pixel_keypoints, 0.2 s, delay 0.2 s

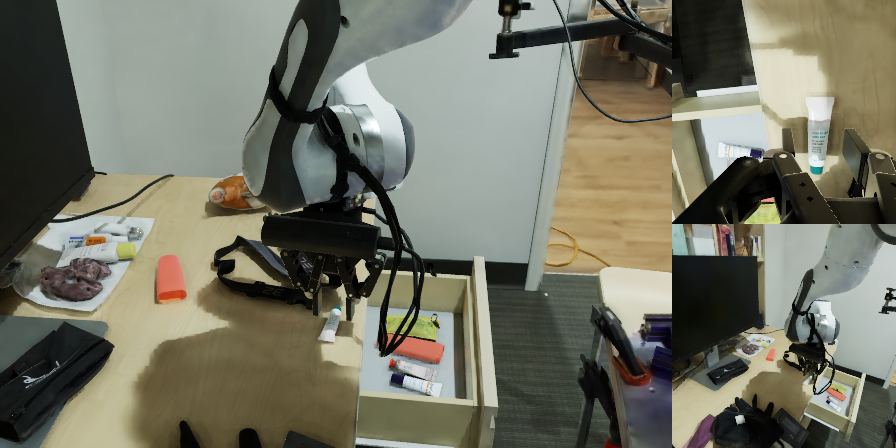R -3 114 960, 1 87 49, -97 -12 22, 41. Camera 631, 0 -86 -51

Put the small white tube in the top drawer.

R496528520516643522478634520
